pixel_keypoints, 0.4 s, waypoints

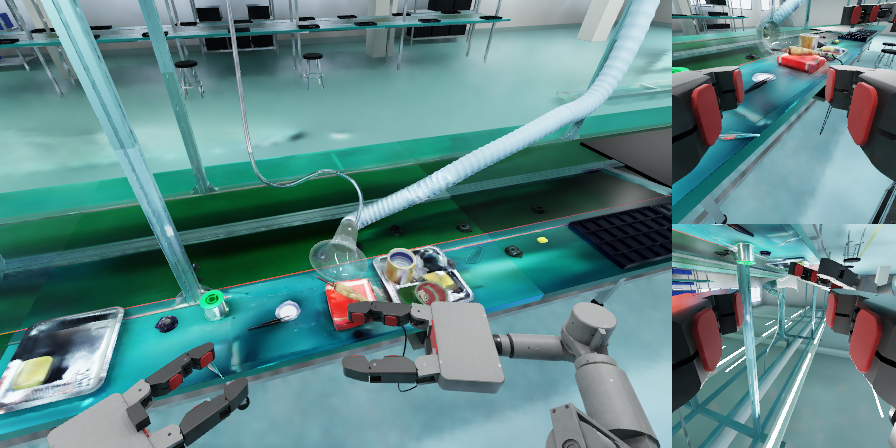R 34 246 691, -99 0 13, -10 63 -77, 106. L -249 323 709, 65 -31 70, 75 41 -51, 106. Base. Camera 789, -1 -77 -63

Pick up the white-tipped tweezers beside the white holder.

R572673500 L334774500406745500373690500 B518496486
